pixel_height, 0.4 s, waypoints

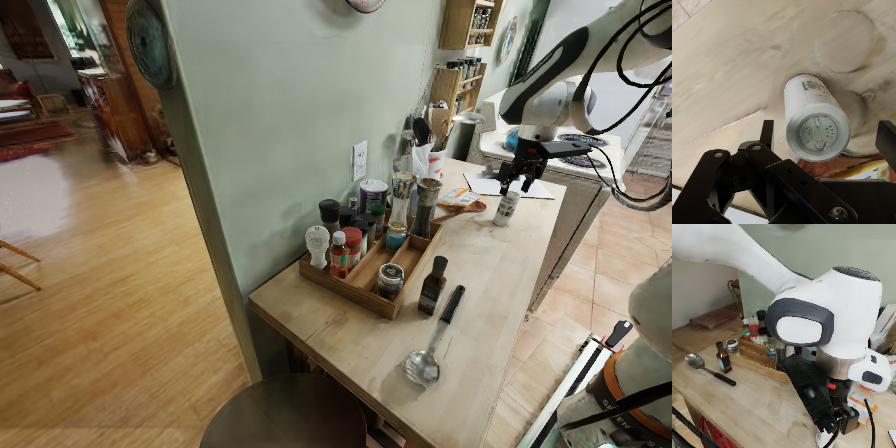R 550 414 779, 0 100 -2, -96 -1 -27, 77. Camera 533, 0 57 82, 100 0 0

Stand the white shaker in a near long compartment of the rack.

R511198098502500499499
